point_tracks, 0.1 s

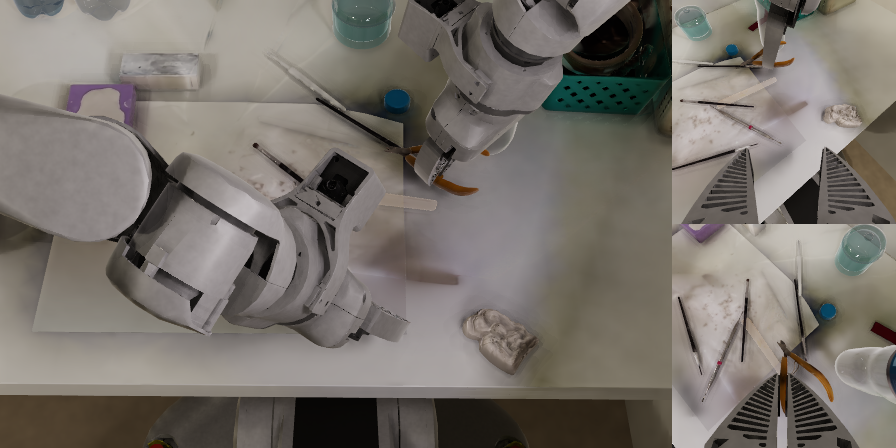R 98 -56 898, -19 37 91, 71 -58 39, 9. L 16 68 803, 28 18 94, 80 50 -33, 93. Camera 792, 0 -55 -84
0: (471.1, 111.1, 0.789)
1: (423.0, 176.6, 0.892)
2: (441.7, 161.1, 0.903)
10: (313.9, 283.2, 0.689)
11: (404.2, 332.4, 0.784)
12: (304.5, 266.4, 0.821)

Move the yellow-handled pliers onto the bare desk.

0: (534.7, 127.9, 0.782)
1: (482.0, 189.7, 0.887)
2: (494.9, 178.7, 0.895)
10: (341.2, 285.8, 0.690)
11: (426.7, 335.9, 0.785)
12: (325.4, 270.8, 0.822)
